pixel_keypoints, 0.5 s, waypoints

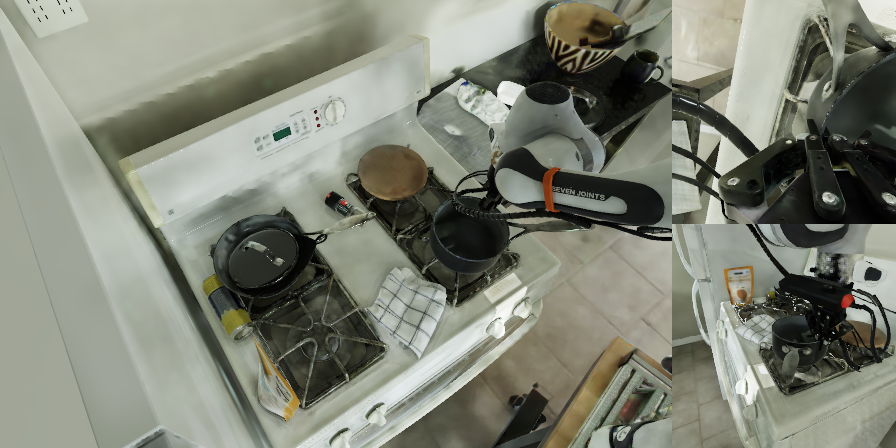R 349 -32 1022, 1 54 84, -67 63 -39, 4. Camera 950, 0 -54 -84

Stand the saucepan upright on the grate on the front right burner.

R666428504652473503648480505
